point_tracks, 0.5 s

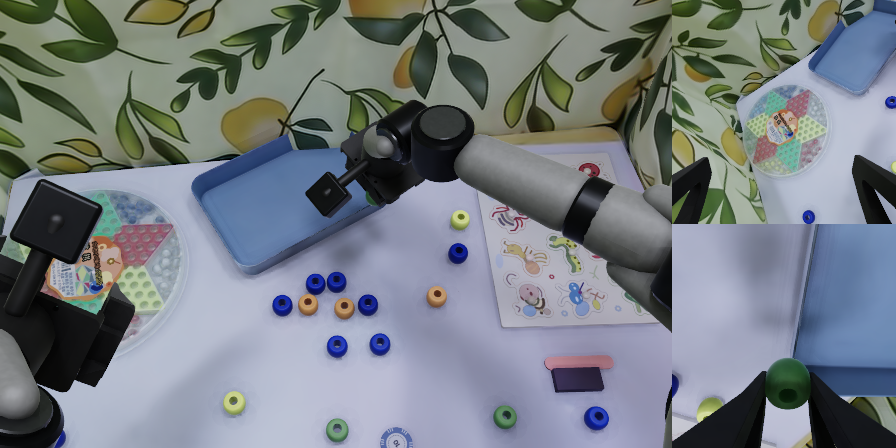R 57 -44 906, -3 43 90, -61 -73 32, 26. L -225 39 517, -8 -36 93, 87 43 24, 89. Camera 827, 0 -53 -85
0: (385.7, 146.6, 0.798)
1: (387.3, 204.5, 0.899)
2: (366.7, 181.0, 0.914)
10: (-7.7, 355.2, 0.406)
11: (119.5, 299.9, 0.531)
12: (-14.2, 243.7, 0.504)

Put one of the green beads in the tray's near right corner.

0: (356.0, 129.0, 0.839)
1: (353.2, 177.2, 0.947)
2: (345.8, 166.8, 0.953)
